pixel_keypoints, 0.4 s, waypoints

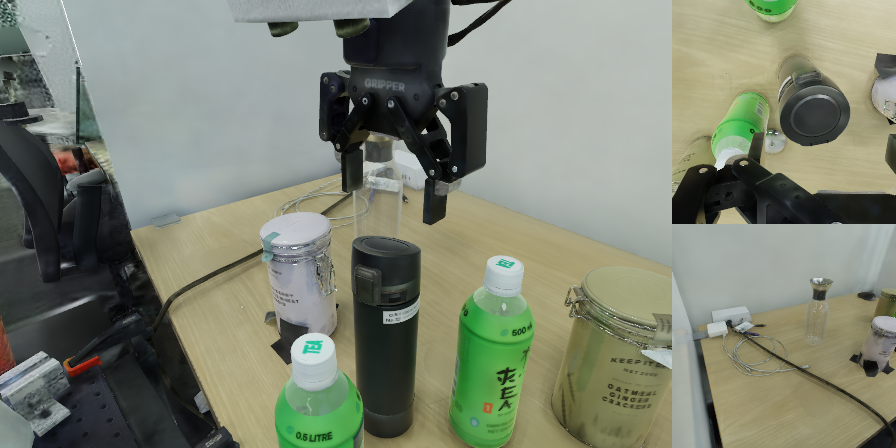R 46 -17 347, 3 89 45, -67 -32 67, 88. Camera 404, -5 -89 -45

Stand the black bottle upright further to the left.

R549399591596620587509551571
